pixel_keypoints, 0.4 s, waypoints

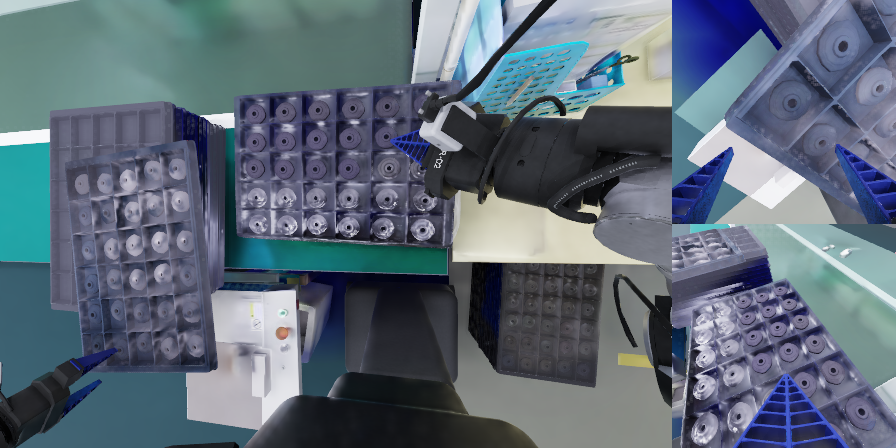R 91 -123 430, -70 -31 65, 36 -93 -6, 0. L -464 287 571, 26 -21 94, 56 -76 -32, 103. Camera 721, -20 1 -98

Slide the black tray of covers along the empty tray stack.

R622391517543383511547364511 L194782506279678504261734505
